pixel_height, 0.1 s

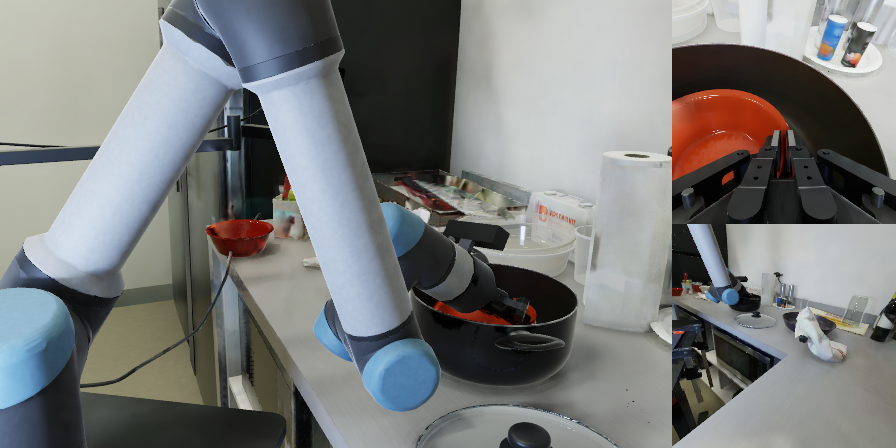R 263 375 817, 72 58 40, 56 -14 -82, 5. Camera 455, 0 27 96, 100 0 0

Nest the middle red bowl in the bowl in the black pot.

R516318078500500500514
